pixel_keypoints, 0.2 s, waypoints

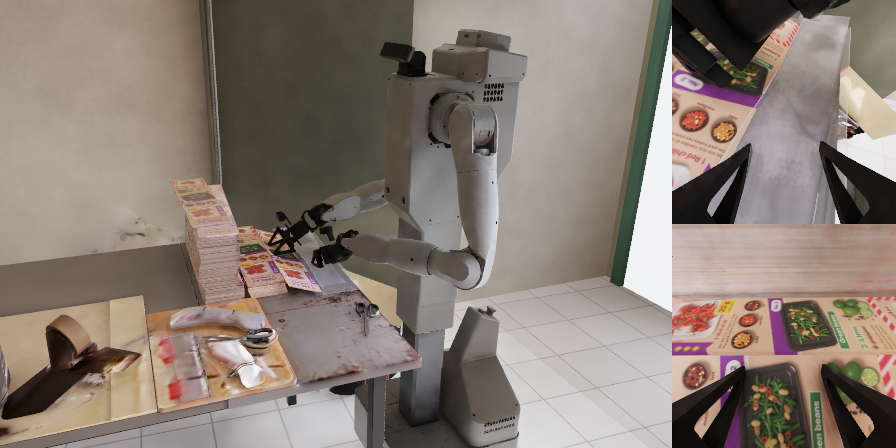R -232 89 2216, -81 58 -10, -33 -31 89, 89. L -51 135 2176, -51 35 79, 80 -16 58, 79. Camera 899, 0 -94 -34

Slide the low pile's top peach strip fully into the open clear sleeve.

R467510504445546506438530505 L507542500503554501479562498
